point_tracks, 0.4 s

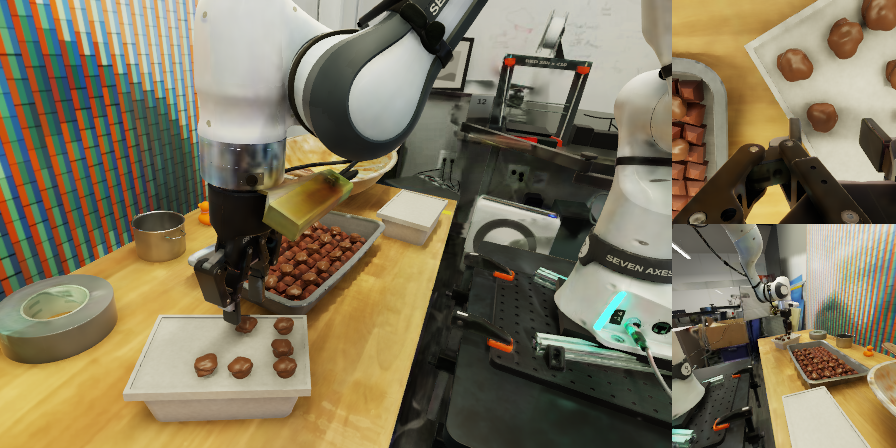R -115 101 484, -9 90 43, -40 36 -84, 44. Camera 414, 9 -90 -43
0: (244.1, 218.5, 0.432)
1: (259.2, 291.2, 0.511)
2: (229.2, 318.4, 0.457)

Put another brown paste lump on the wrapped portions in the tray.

0: (240.3, 228.0, 0.439)
1: (254.6, 298.5, 0.517)
2: (225.0, 325.7, 0.464)
